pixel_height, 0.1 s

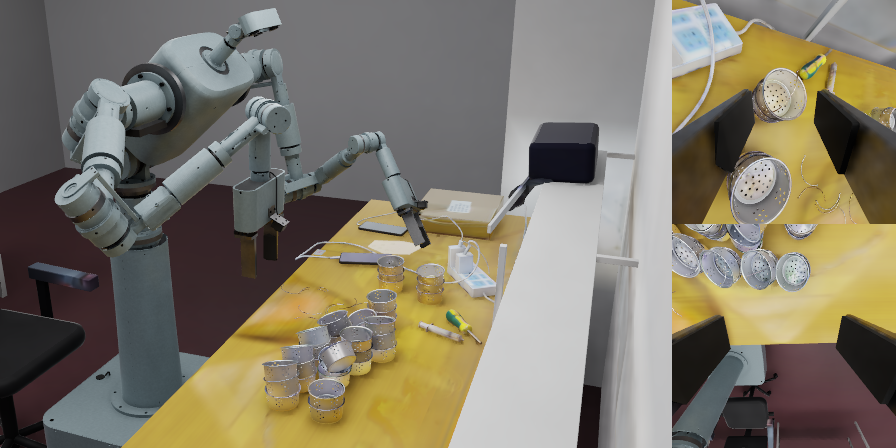R -152 590 1393, -3 100 1, -35 0 -94, 88. L 227 733 1875, 36 76 -54, -36 -42 -83, 50. Camera 887, 0 34 94, 100 0 0

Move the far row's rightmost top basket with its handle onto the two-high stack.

R260263295 L417238143518509506501
